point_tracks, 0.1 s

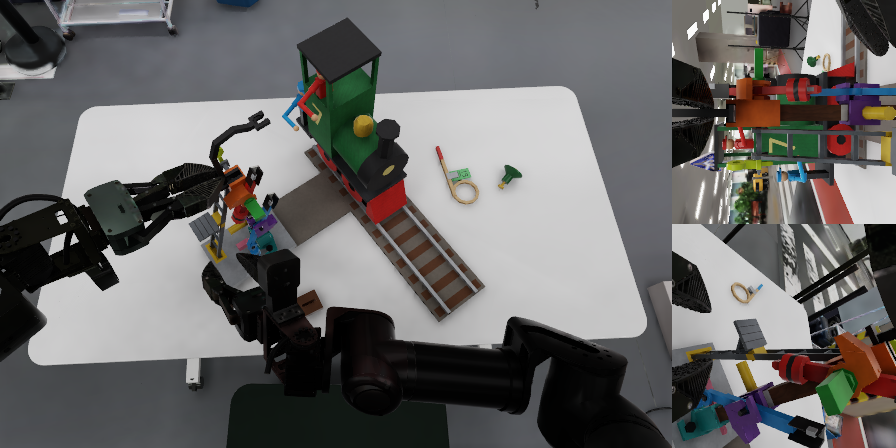R -187 64 738, -57 -46 68, 82 -24 52, 44. L -174 -68 630, 78 -43 46, -59 -74 31, 8. Camera 856, -1 -39 -92
0: (257.1, 303.2, 0.656)
1: (207.3, 267.3, 0.722)
2: (243.3, 256.7, 0.755)
10: (133.6, 212.0, 0.575)
11: (211.0, 170.5, 0.634)
12: (220.7, 184.1, 0.626)

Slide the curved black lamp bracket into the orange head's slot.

0: (256.7, 303.3, 0.656)
1: (206.8, 267.5, 0.721)
2: (243.4, 256.8, 0.755)
10: (135.4, 211.1, 0.576)
11: (213.9, 171.6, 0.634)
12: (221.0, 181.4, 0.627)
